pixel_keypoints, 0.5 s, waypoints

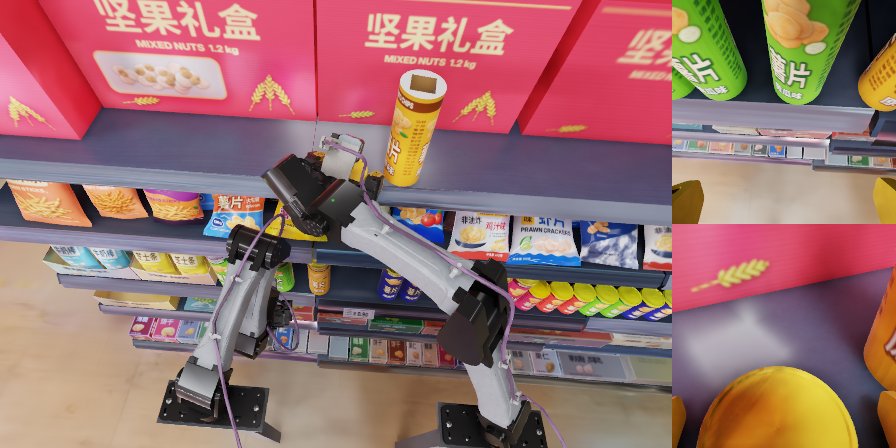R 29 -112 726, 41 -58 71, 90 37 -22, 92. L -191 228 1061, -2 -17 99, 100 1 2, 83. Camera 1173, 2 -55 -84

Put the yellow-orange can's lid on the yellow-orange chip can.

R487468514491413515532432521 L426645500453618500414618500
